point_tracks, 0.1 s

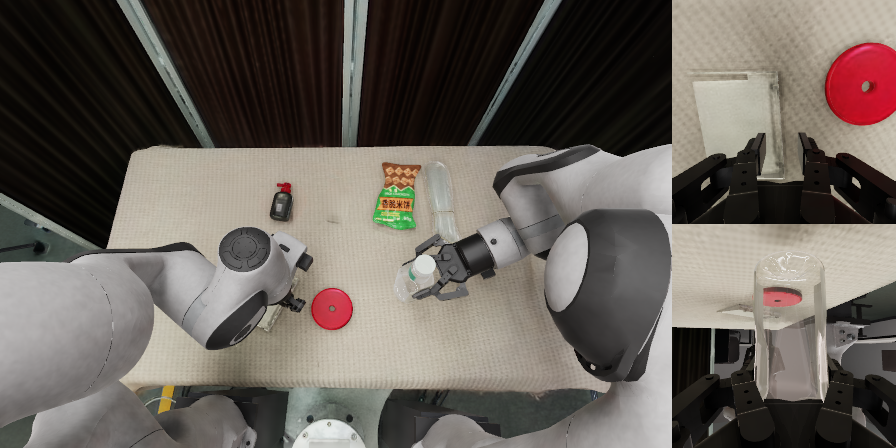R 161 117 763, -88 43 20, 33 86 -38, 50. L -120 161 802, 1 39 92, 85 48 -21, 30. Camera 876, -1 -40 -92
0: (469.2, 256.9, 0.740)
1: (407.0, 265.4, 0.777)
2: (421.0, 296.6, 0.750)
10: (271.3, 284.9, 0.692)
11: (290.3, 304.1, 0.797)
12: (271.3, 292.1, 0.807)

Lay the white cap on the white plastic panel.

0: (469.2, 256.9, 0.740)
1: (410.9, 274.0, 0.769)
2: (416.9, 287.4, 0.758)
10: (278.9, 281.8, 0.660)
11: (300.7, 310.0, 0.759)
12: (274.9, 283.1, 0.781)
